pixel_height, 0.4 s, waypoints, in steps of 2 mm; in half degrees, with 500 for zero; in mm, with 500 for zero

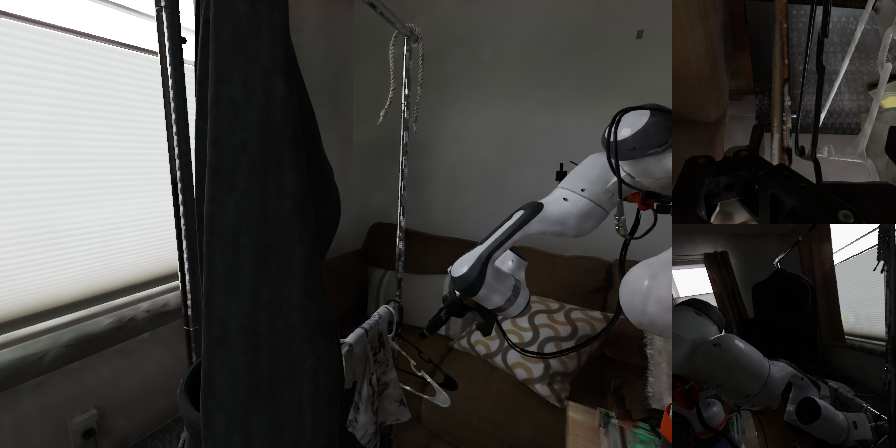R 266 489 887, -51 80 33, -56 -1 -83, 85. Camera 838, 0 19 98, 100 0 0

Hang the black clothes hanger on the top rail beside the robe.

R425330176501500501500
